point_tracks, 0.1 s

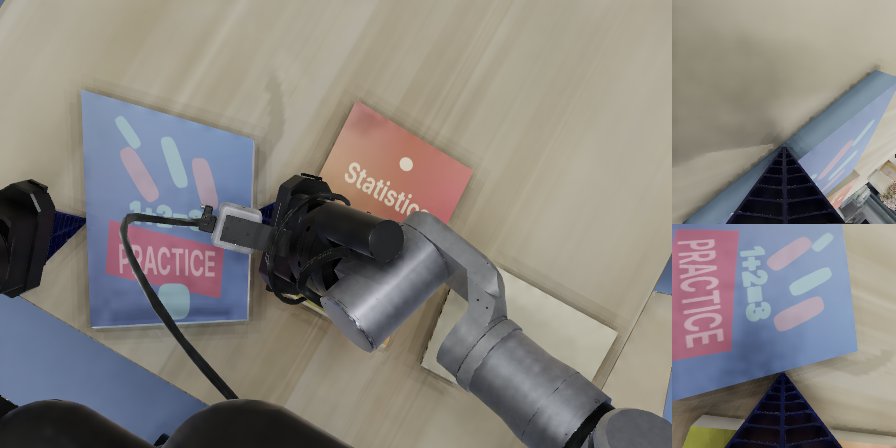R -84 -9 1161, -54 -20 82, 24 -97 -7, 0. L -284 -4 1161, 37 -23 90, 26 -90 -34, 0. Camera 1161, 0 -18 -98
0: (317.5, 238.0, 1.063)
1: (257.8, 224.2, 1.162)
2: (262.0, 206.6, 1.160)
10: (5.6, 247.6, 1.053)
11: (78.8, 212.1, 1.157)
12: (75.5, 228.6, 1.164)

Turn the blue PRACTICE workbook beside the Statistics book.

0: (312.0, 239.0, 1.062)
1: (252.5, 225.3, 1.161)
2: (256.8, 207.7, 1.159)
10: (11.6, 247.3, 1.052)
11: (84.7, 211.6, 1.156)
12: (81.4, 228.1, 1.163)
